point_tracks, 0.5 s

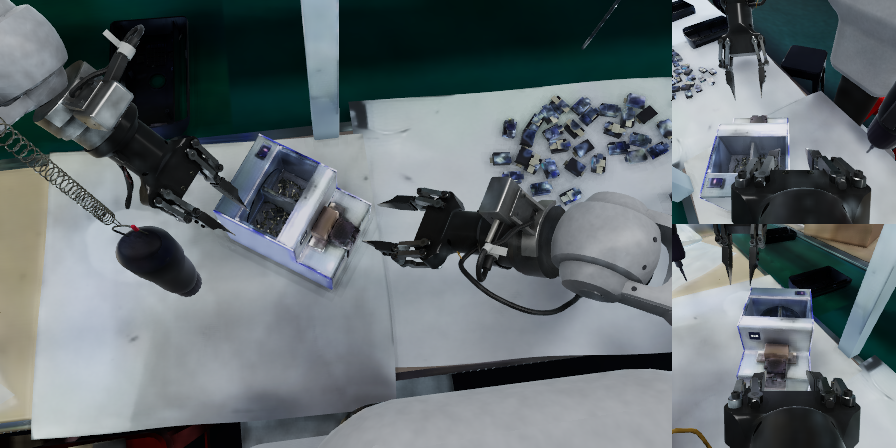R 54 0 779, -69 -7 72, 38 -88 28, 53. L -124 -7 728, 60 50 63, -46 85 -25, 33. Camera 879, 0 -29 -96
0: (453.8, 231.1, 0.693)
1: (367.3, 248.9, 0.769)
2: (387.5, 199.5, 0.789)
10: (157.9, 162.3, 0.653)
11: (223.8, 236.6, 0.721)
12: (245.4, 199.7, 0.735)

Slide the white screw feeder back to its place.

0: (462.0, 225.4, 0.690)
1: (373.8, 244.2, 0.766)
2: (393.2, 193.6, 0.786)
10: (149.0, 159.2, 0.648)
11: (216.1, 234.9, 0.716)
12: (238.5, 196.9, 0.730)
